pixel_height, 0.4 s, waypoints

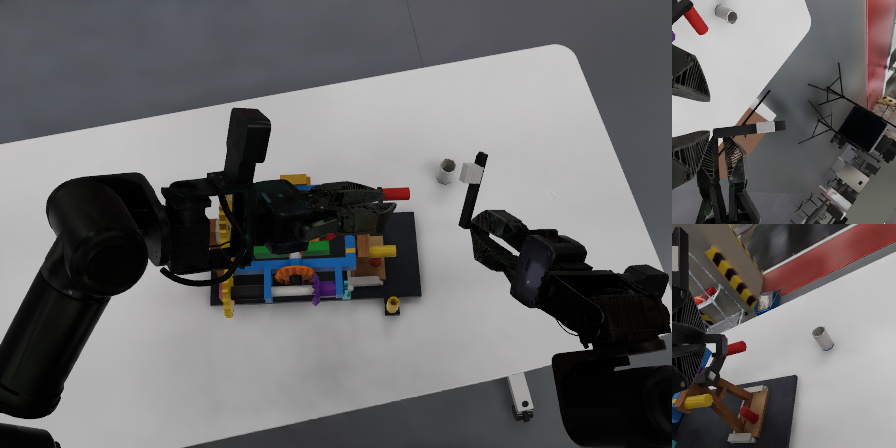R 185 844 328, -42 64 64, -18 63 -75, 8. L 58 784 335, 87 40 28, 47 -52 -71, 27. Camera 1099, 0 93 37, 100 0 0

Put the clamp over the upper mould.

R437240248505506514492 L382203313500499500499
